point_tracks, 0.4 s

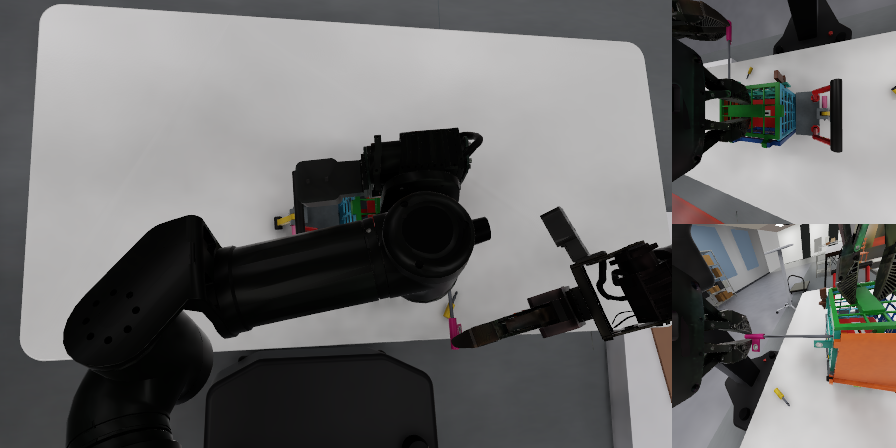R 184 173 710, -78 40 48, 56 8 83, 10. L 100 -27 716, 9 14 99, -6 -99 14, 24. Camera 843, 18 -16 -97
0: (541.7, 316.5, 0.652)
1: (457.7, 342.5, 0.698)
2: (464.7, 340.1, 0.723)
10: (408.1, 188.5, 0.598)
11: (402.2, 191.2, 0.719)
12: (404.7, 220.1, 0.713)

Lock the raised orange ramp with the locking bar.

0: (540.0, 308.0, 0.655)
1: (457.8, 334.3, 0.705)
2: (462.5, 332.9, 0.721)
10: (408.0, 188.4, 0.597)
11: (402.8, 198.9, 0.717)
12: (403.9, 212.1, 0.714)
